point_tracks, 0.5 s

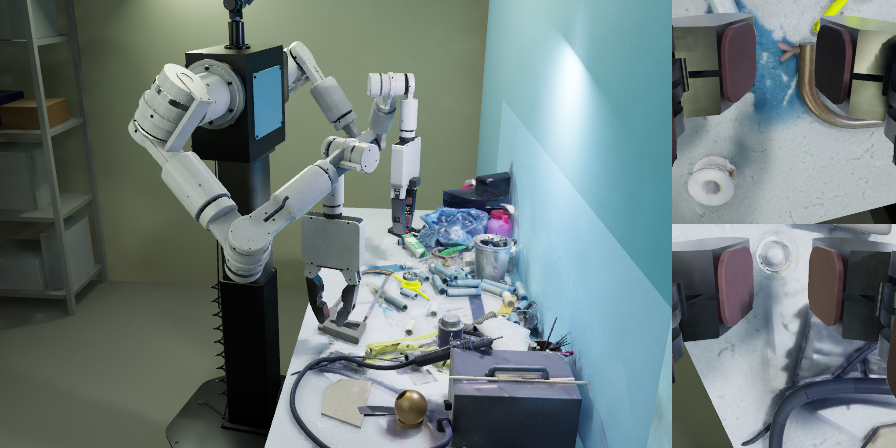R -8 247 1705, 0 94 34, 91 13 -38, 36. L 209 15 2082, 0 94 35, -46 31 -84, 38. Base. Camera 884, 0 -94 -34
0: (332.5, 277.4, 1.665)
1: (322.8, 318.2, 1.716)
2: (342.9, 322.4, 1.694)
10: (404.4, 192.2, 2.040)
11: (399.4, 231.7, 2.057)
12: (406.3, 225.9, 2.106)
base: (0.000, 0.000, 0.000)

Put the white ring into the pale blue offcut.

0: (332.0, 284.3, 1.671)
1: (321.0, 324.4, 1.723)
2: (343.3, 329.2, 1.700)
10: (404.4, 192.2, 2.040)
11: (399.4, 231.7, 2.058)
12: (406.3, 225.9, 2.106)
base: (0.000, 0.000, 0.001)
